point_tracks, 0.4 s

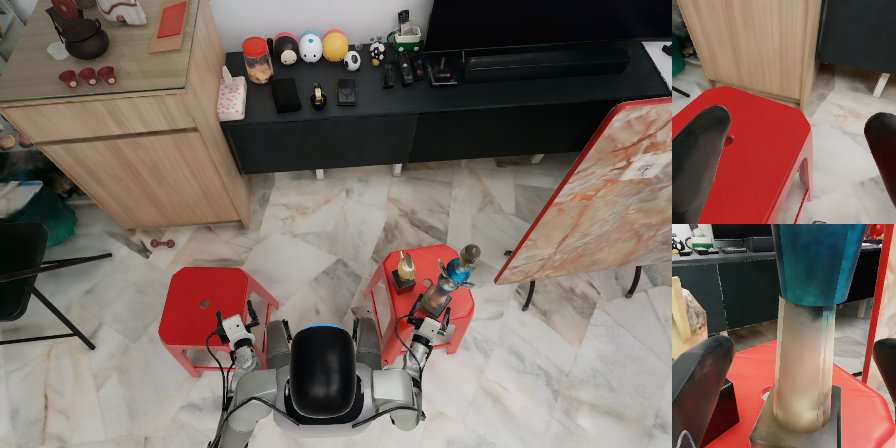R 294 242 1185, 42 -79 44, 91 36 -22, 73. L -292 244 1134, -36 -66 66, 93 -34 17, 73. Camera 1316, -2 -49 -87
0: (420.8, 341.7, 1.132)
1: (419.1, 298.5, 1.195)
2: (449.0, 311.1, 1.174)
10: (242.6, 345.1, 1.055)
11: (249.7, 303.2, 1.142)
12: (218.3, 315.3, 1.126)

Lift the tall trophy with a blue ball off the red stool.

0: (428.4, 326.5, 1.156)
1: (426.2, 285.0, 1.219)
2: (455.6, 296.9, 1.199)
10: (242.6, 345.1, 1.054)
11: (249.7, 303.2, 1.142)
12: (218.3, 315.2, 1.126)
